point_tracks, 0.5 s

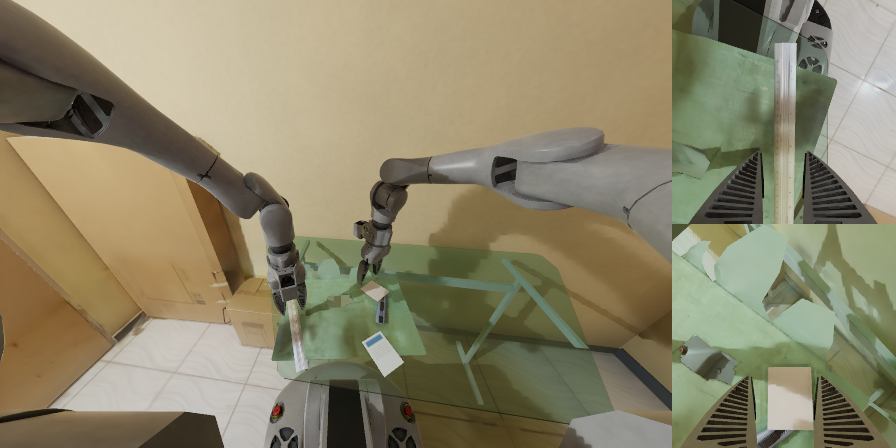R 120 195 725, -6 81 58, 78 -32 53, 74. L -136 265 610, 0 86 51, -95 17 -27, 49. Base. Camera 602, 0 -86 -51
0: (373.6, 252.9, 0.656)
1: (358.9, 282.2, 0.700)
2: (376.4, 270.6, 0.750)
10: (287.9, 281.0, 0.549)
11: (281.6, 311.1, 0.601)
12: (303.6, 304.9, 0.620)
base: (0.000, 0.000, 0.000)

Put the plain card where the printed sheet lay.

0: (377.7, 254.9, 0.651)
1: (363.1, 285.2, 0.691)
2: (380.7, 273.3, 0.742)
10: (287.9, 281.0, 0.549)
11: (281.5, 311.2, 0.601)
12: (303.9, 304.9, 0.620)
